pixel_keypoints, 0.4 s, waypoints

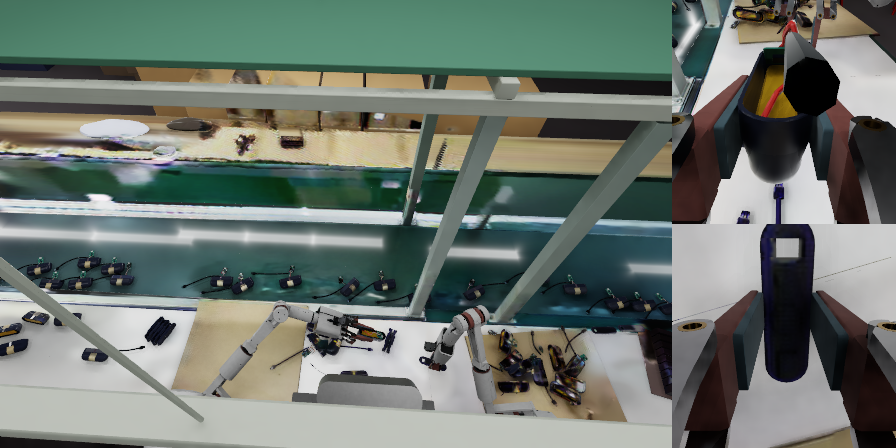R 337 479 1208, -3 64 77, 33 -72 61, 26. L 113 377 1192, 93 33 17, -15 76 -64, 28. Camera 1289, 0 -65 -76

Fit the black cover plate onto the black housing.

R596660461584684472585675459 L500650497532668505533660490
